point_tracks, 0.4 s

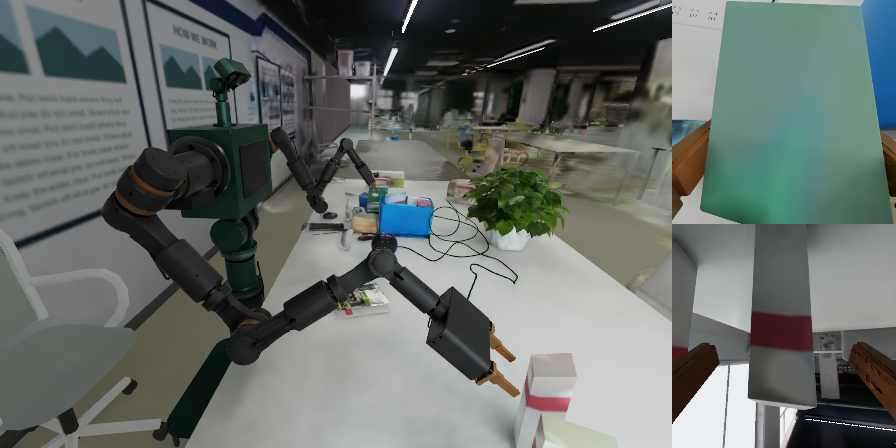R 293 250 555, 75 65 -10, 39 -32 86, 72. L 202 -181 1677, 57 76 31, 6 33 -94, 66. Camera 567, 0 -94 -34
0: (453.0, 323.1, 0.567)
1: (510.7, 391.8, 0.515)
2: (507.1, 353.2, 0.594)
10: (362.7, 169.7, 1.641)
11: (376.8, 190.7, 1.637)
12: (373.9, 186.8, 1.718)

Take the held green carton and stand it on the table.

0: (453.0, 323.1, 0.567)
1: (510.7, 391.8, 0.515)
2: (507.2, 353.1, 0.594)
10: (363.2, 167.8, 1.635)
11: (377.4, 188.7, 1.634)
12: (374.8, 185.1, 1.709)
